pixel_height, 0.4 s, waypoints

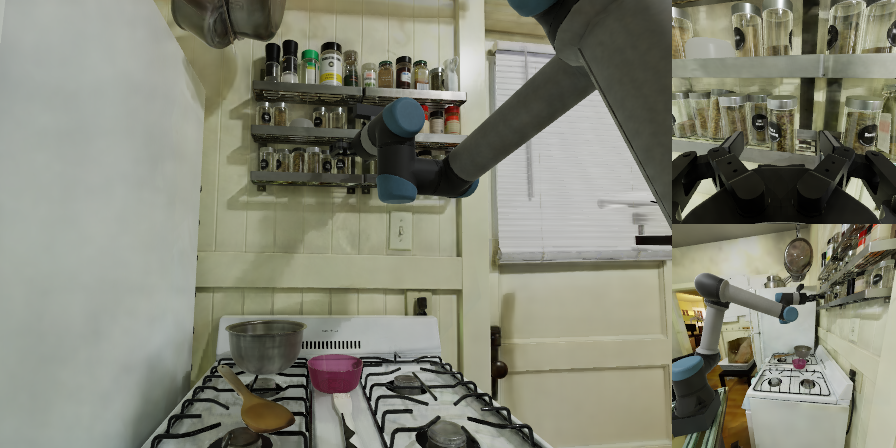R 37 -260 896, -32 0 95, 95 0 32, 85. Camera 277, 0 -9 100, 100 -1 0

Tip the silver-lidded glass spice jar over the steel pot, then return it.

R343163538500498500477
